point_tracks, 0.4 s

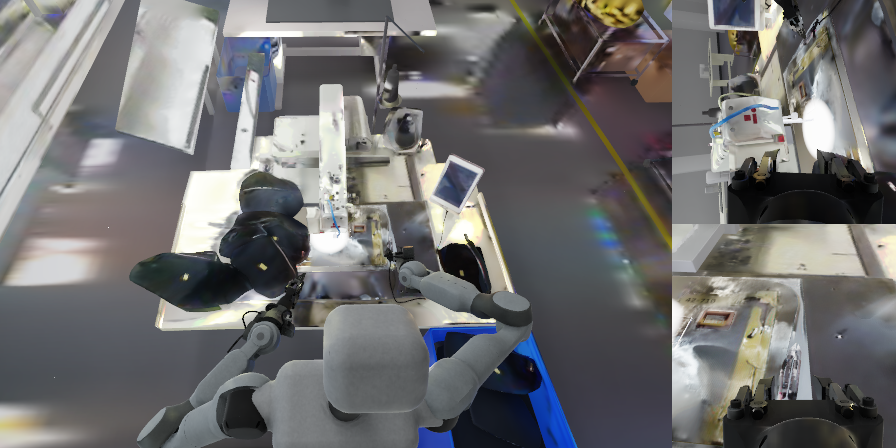R 246 105 1581, -10 -24 97, 99 -11 8, 46. L -118 197 1312, 37 -49 79, -17 80 58, 44. Camera 1441, 1 -52 -86
0: (400.6, 257.6, 1.465)
1: (385.6, 249.3, 1.579)
2: (400.5, 247.6, 1.584)
10: (287.2, 301.4, 1.217)
11: (302.0, 285.6, 1.330)
12: (304.2, 272.8, 1.293)

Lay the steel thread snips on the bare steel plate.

0: (395.2, 256.5, 1.477)
1: (383.6, 247.3, 1.593)
2: (398.8, 247.7, 1.593)
10: (287.2, 301.3, 1.216)
11: (301.9, 285.6, 1.330)
12: (304.2, 272.7, 1.293)
